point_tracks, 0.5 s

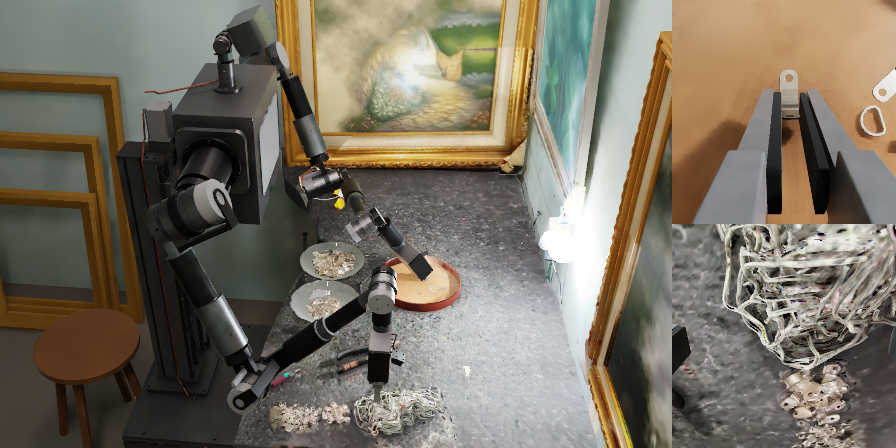R 94 349 1621, -1 83 56, -10 56 -82, 82. L 241 142 2032, 47 55 69, 49 49 -72, 7. Camera 1287, 0 -83 -56
0: (380.5, 341.9, 1.553)
1: (379.6, 365.3, 1.663)
2: (377.0, 399.3, 1.579)
10: (405.4, 252.6, 1.949)
11: (425.6, 277.7, 2.023)
12: (420.1, 272.4, 2.042)

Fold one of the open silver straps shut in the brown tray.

0: (380.4, 341.9, 1.553)
1: (379.4, 365.3, 1.663)
2: (376.9, 399.2, 1.579)
10: (411.0, 247.6, 1.950)
11: (425.6, 276.4, 2.025)
12: (421.4, 272.5, 2.039)
